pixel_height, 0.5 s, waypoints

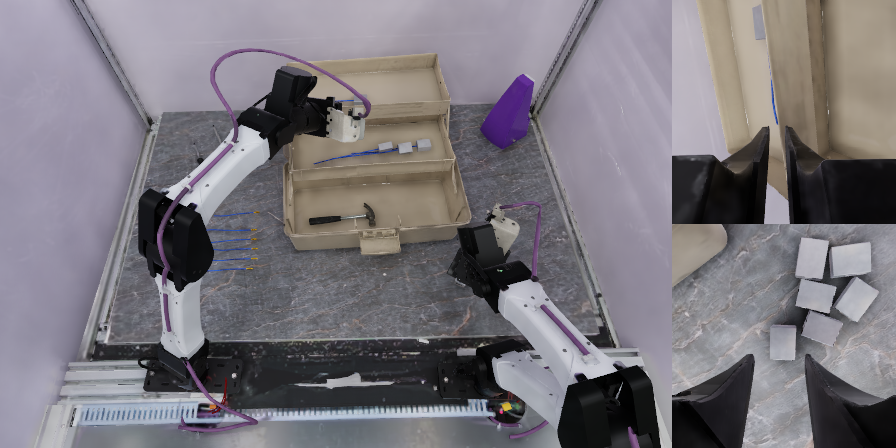R 274 874 387, 23 77 59, 88 9 -46, 41. L -44 689 690, 53 54 65, -8 80 -60, 10. Camera 943, -2 86 50, 100 2 0

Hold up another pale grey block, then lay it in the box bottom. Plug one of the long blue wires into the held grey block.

R468269069500500500499 L270187185450492488499
